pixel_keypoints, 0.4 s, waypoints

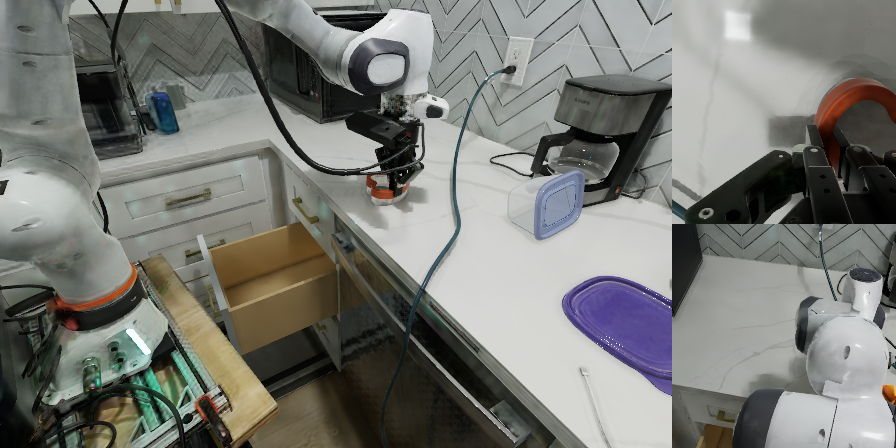R 137 -80 773, 2 82 57, -56 -47 69, 11. Camera 418, -2 -82 -57

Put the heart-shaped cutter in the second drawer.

R567327446566413455559407446
